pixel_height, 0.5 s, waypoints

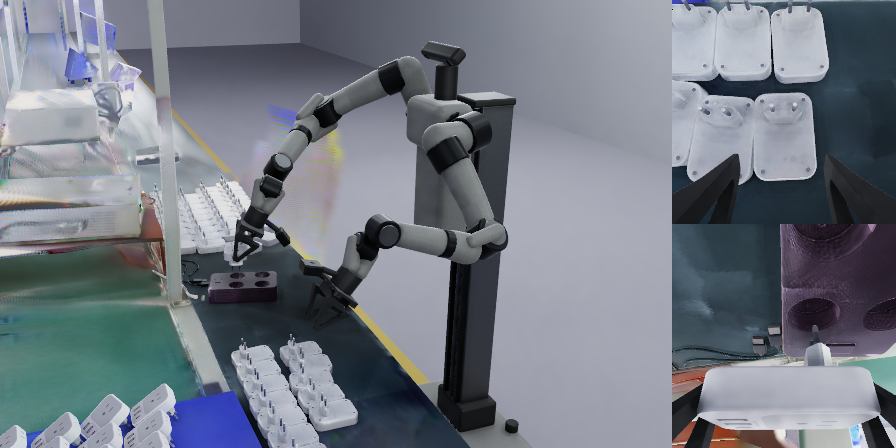R -259 717 1754, -48 88 -5, 10 -1 -100, 82. L -46 730 1393, -62 76 -21, -34 -1 94, 53. Camera 819, 0 34 94, 100 0 0

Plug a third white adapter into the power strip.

R239255091500500498459 L315320089501501501501
